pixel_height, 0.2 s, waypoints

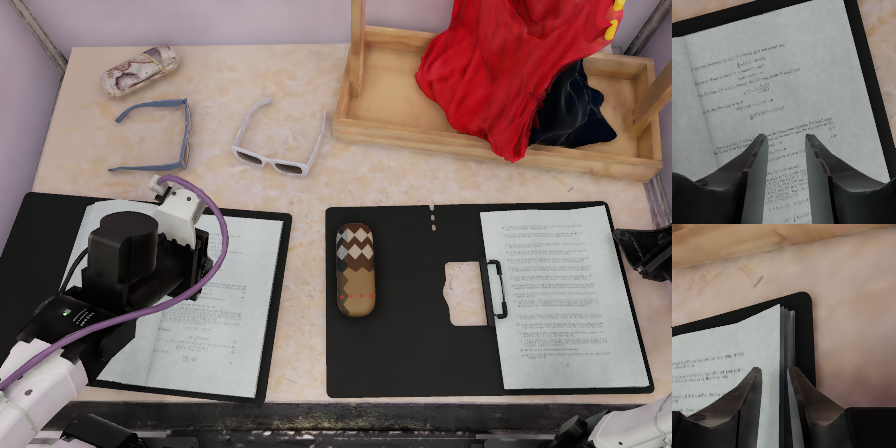R 451 791 336, -20 32 92, 87 50 2, 18. L -222 717 273, 27 66 70, 93 0 -36, 25. Camera 841, -3 91 42, 100 3 0

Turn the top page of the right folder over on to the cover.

R623237042497502503501 L199259124500500500499
